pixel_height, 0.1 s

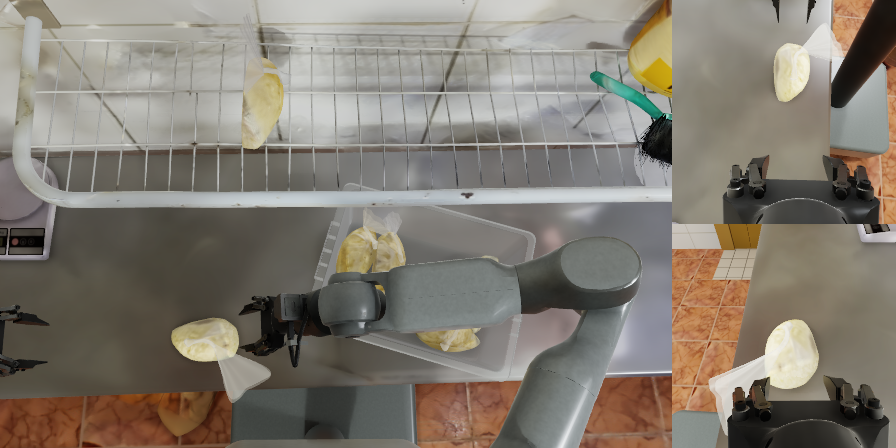R -161 1068 102, -64 76 -7, -9 2 100, 63. L -478 945 69, 42 91 -1, 12 -6 -99, 63. Camera 1158, 2 96 28, 100 -2 0

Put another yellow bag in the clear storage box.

R231335067500501502527 L042343213500500500501
